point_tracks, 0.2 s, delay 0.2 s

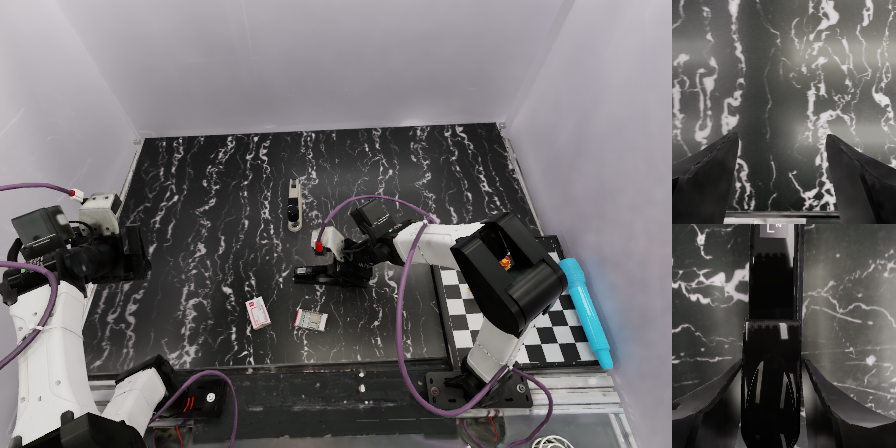R 17 122 894, -64 39 66, 6 -83 56, 36. L -404 78 745, -1 -14 99, 100 -6 0, 62. Camera 835, -2 -55 -84
0: (379.8, 259.0, 0.815)
1: (342.6, 286.9, 0.878)
2: (343.8, 265.4, 0.910)
10: (91.9, 281.7, 0.626)
11: (150.9, 262.5, 0.745)
12: (109.2, 265.0, 0.745)

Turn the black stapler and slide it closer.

0: (380.1, 258.8, 0.815)
1: (342.8, 291.8, 0.871)
2: (344.5, 261.3, 0.916)
10: (92.0, 281.7, 0.627)
11: (151.0, 262.4, 0.745)
12: (109.2, 264.9, 0.745)
